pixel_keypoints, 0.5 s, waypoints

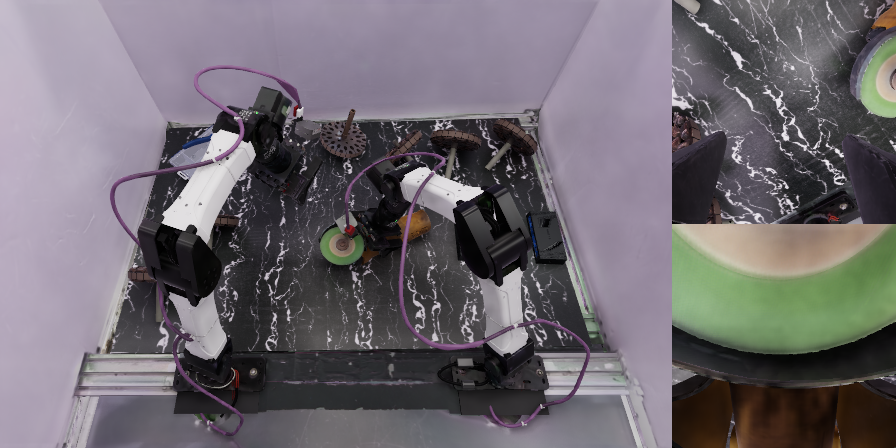R 101 50 1042, -41 65 64, -42 -76 49, 63. L -109 -77 915, 29 24 92, 80 47 -38, 86. Camera 951, -3 -51 -86

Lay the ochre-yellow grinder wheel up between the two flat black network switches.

R575462444548518462543497442 L427419500471465498433433501
